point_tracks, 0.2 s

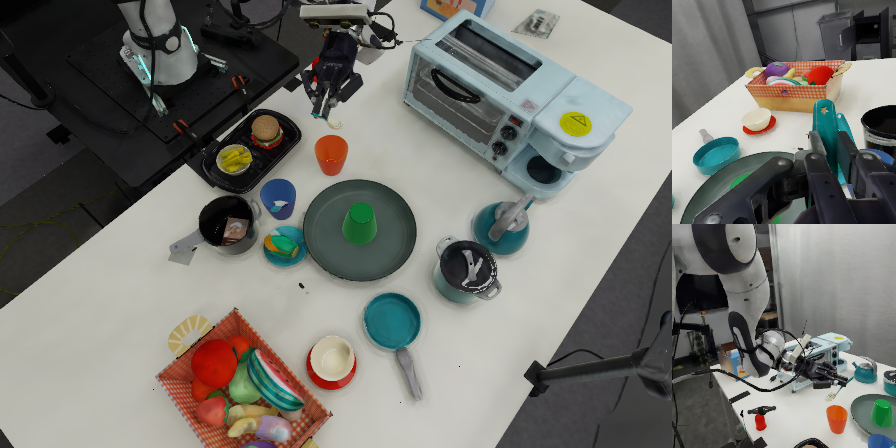R -29 -222 846, -26 93 -27, -93 -16 32, 17. Camera 880, 1 -45 -89
0: (336.7, 60.9, 0.878)
1: (329.8, 112.1, 0.840)
2: (312.6, 110.6, 0.852)

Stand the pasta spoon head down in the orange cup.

0: (339.3, 69.2, 0.887)
1: (331.7, 116.9, 0.840)
2: (321.6, 115.6, 0.843)
